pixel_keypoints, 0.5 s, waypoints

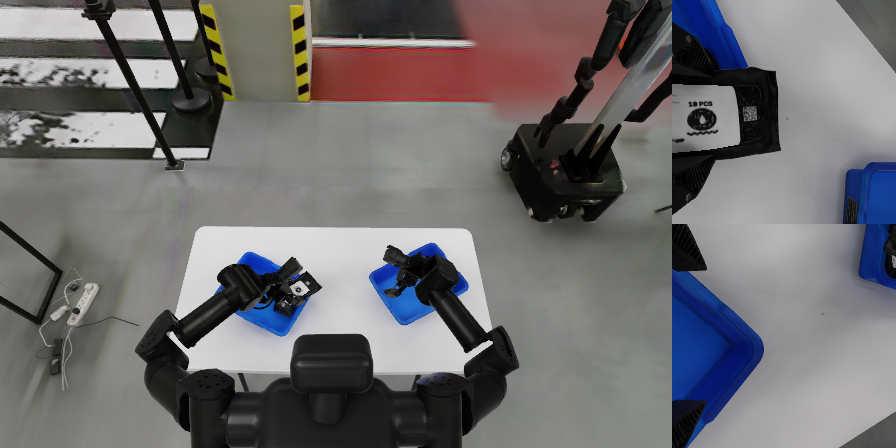R 190 202 1437, -40 29 87, 35 -83 44, 103. L -135 240 1412, 39 19 90, 60 69 -41, 66. Camera 1431, 0 -57 -82

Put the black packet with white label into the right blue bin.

R550571491529610482528561484 L462587504483605502481587491
